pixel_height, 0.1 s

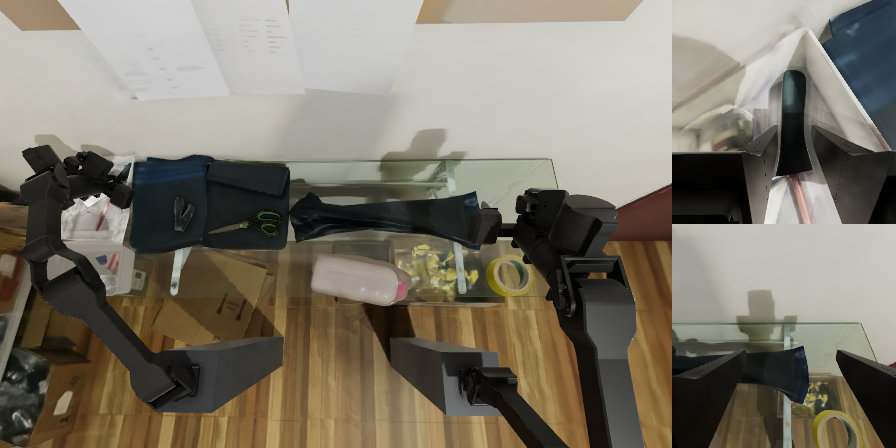R 313 576 213, 0 64 77, 100 1 0, 85. L -655 835 400, 4 85 53, 86 24 -46, 26. Camera 861, -2 95 30, 100 2 0

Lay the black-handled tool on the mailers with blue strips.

L115180035500500500474
